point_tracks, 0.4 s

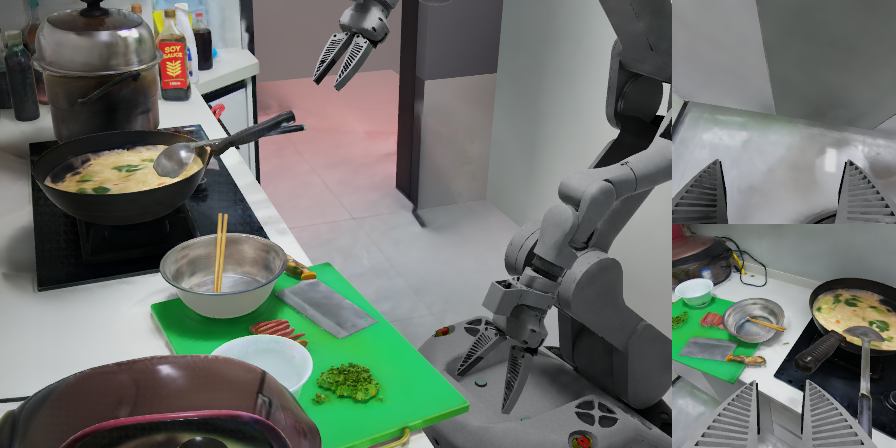R -13 -285 1651, -49 85 -20, -75 -30 59, 45. L 270 303 1533, -42 89 16, -49 -37 79, 119. Base. Camera 785, 0 -90 -44
0: (358.9, 30.9, 1.675)
1: (341.7, 82.8, 1.632)
2: (317.1, 76.4, 1.671)
10: (513.4, 332.5, 1.514)
11: (460.5, 370.2, 1.587)
12: (508.1, 410.2, 1.478)
base: (0.000, 0.000, 0.000)

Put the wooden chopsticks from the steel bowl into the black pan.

0: (358.8, 30.9, 1.675)
1: (341.5, 82.8, 1.632)
2: (317.1, 76.4, 1.671)
base: (0.019, 0.003, 0.015)
